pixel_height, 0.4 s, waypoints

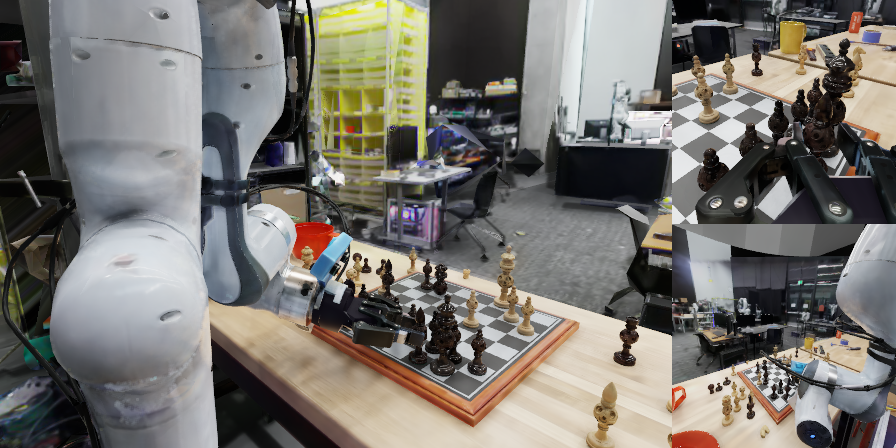R 121 325 583, 95 21 -24, -23 -3 -97, 34. Camera 395, 0 25 97, 100 1 0

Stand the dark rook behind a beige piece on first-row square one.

R434264178508506526501
